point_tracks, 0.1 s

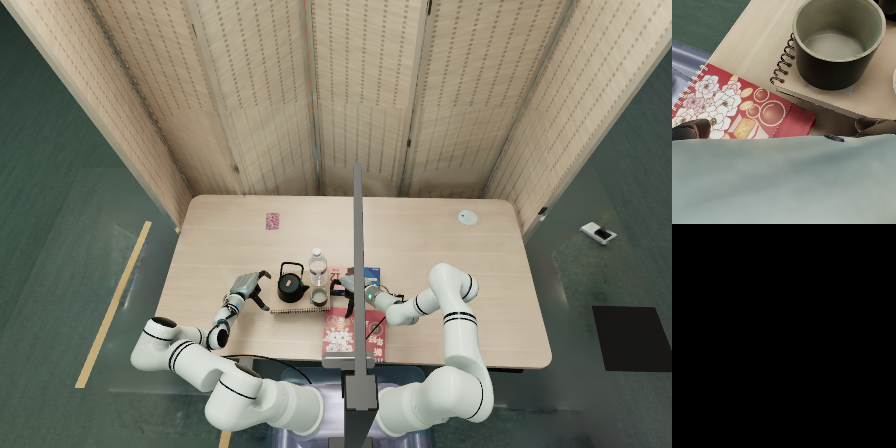R 13 265 1338, -59 70 40, -42 -69 59, 104, tips -17 62 144, -22 154 144, -29 68 88, -42 76 74, -56 79 64. L -235 240 1366, 60 44 68, -4 -82 57, 105, tips -12 63 143, -2 158 145, 13 72 90, 29 80 81, 45 84 69. Camera 1348, -2 -56 -83
0: (361.7, 279.3, 1.290)
1: (347.8, 317.3, 1.301)
2: (332.4, 287.8, 1.375)
3: (-0.017, 0.062, 0.144)
4: (-0.022, 0.154, 0.144)
5: (-0.029, 0.068, 0.088)
6: (-0.042, 0.076, 0.074)
7: (-0.056, 0.079, 0.064)
10: (242.1, 281.6, 1.285)
11: (269.2, 277.1, 1.402)
12: (267.2, 310.4, 1.331)
13: (-0.012, 0.063, 0.143)
14: (-0.002, 0.158, 0.145)
15: (0.013, 0.072, 0.090)
16: (0.029, 0.080, 0.081)
17: (0.045, 0.084, 0.069)

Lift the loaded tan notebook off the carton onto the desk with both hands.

0: (342.3, 285.6, 1.273)
1: (329.7, 324.7, 1.282)
2: (312.9, 295.1, 1.352)
10: (228.6, 290.5, 1.266)
11: (257.4, 284.7, 1.383)
12: (255.3, 318.8, 1.312)
